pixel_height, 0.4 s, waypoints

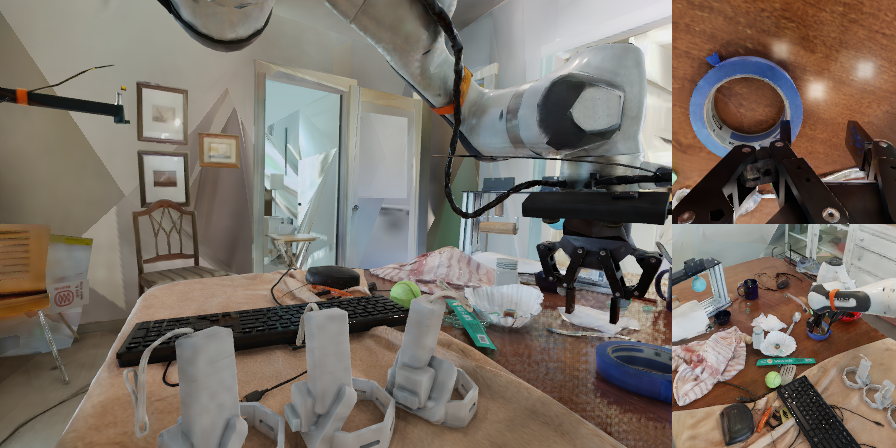R 367 146 468, 10 99 8, -65 0 76, 47. Camera 228, 0 7 100, 100 -3 0

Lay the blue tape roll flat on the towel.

R606321069501498499499
